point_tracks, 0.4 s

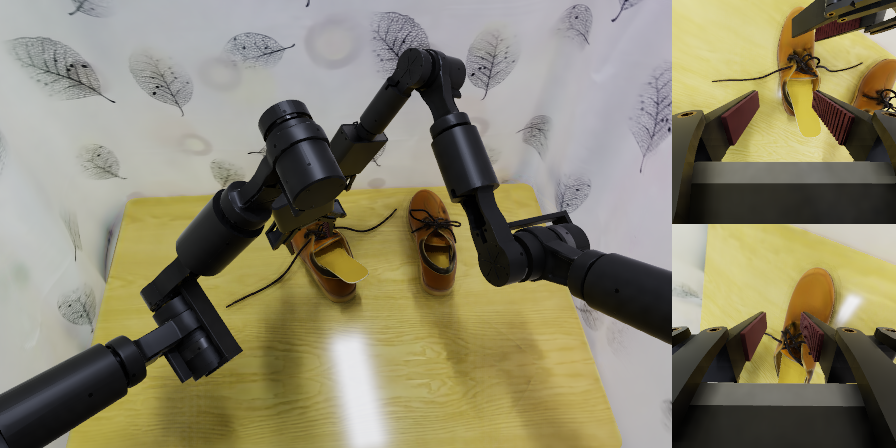R -52 -36 931, -48 57 67, 73 -17 66, 44. L -49 28 820, 2 38 93, 89 -42 16, 67. Camera 892, 0 -54 -84
0: (338.5, 169.0, 0.850)
1: (298.5, 208.9, 0.910)
2: (322.3, 204.5, 0.952)
10: (303.9, 212.8, 0.709)
11: (330.7, 229.2, 0.827)
12: (287.4, 249.7, 0.813)

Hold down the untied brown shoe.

0: (338.4, 167.8, 0.849)
1: (297.9, 207.4, 0.908)
2: (321.9, 203.2, 0.951)
10: (348.3, 224.2, 0.730)
11: (368.6, 248.3, 0.843)
12: (325.7, 269.2, 0.820)
